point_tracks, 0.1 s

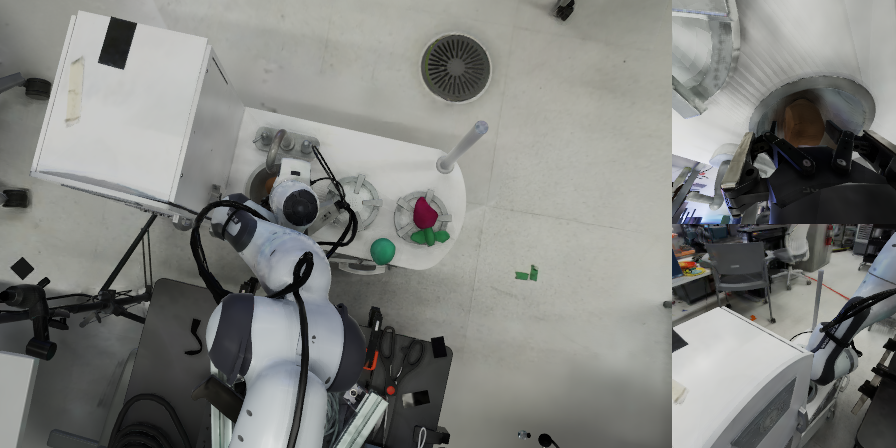R -138 -83 1384, -21 -16 96, -80 59 -8, 83. Camera 1351, 0 -8 -100
0: (286.5, 195.6, 1.268)
1: (297.1, 178.2, 1.388)
2: (263.5, 202.7, 1.380)

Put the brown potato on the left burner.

0: (286.4, 196.1, 1.267)
1: (297.1, 178.6, 1.387)
2: (263.3, 203.2, 1.378)
